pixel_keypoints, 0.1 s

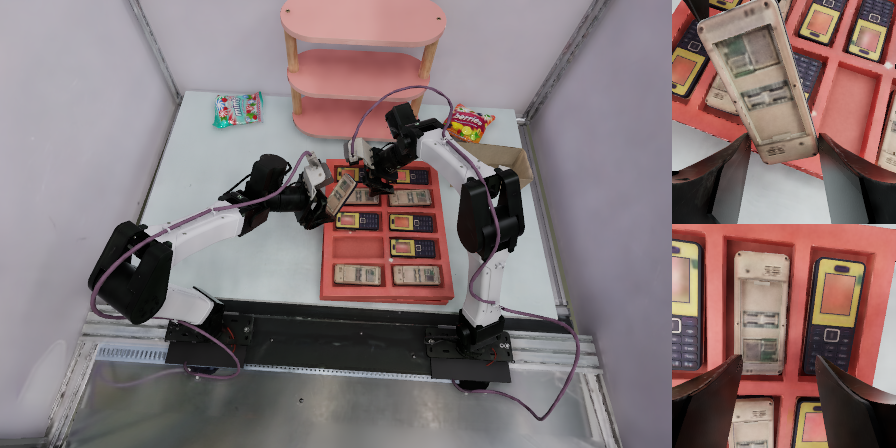R 91 -111 1022, -63 32 71, -6 -93 36, 60. L -20 -39 932, 86 -4 51, 33 80 -49, 54. Camera 946, 2 -47 -88

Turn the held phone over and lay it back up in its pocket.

R568409500536457500533421498 L440487497489494508484478488
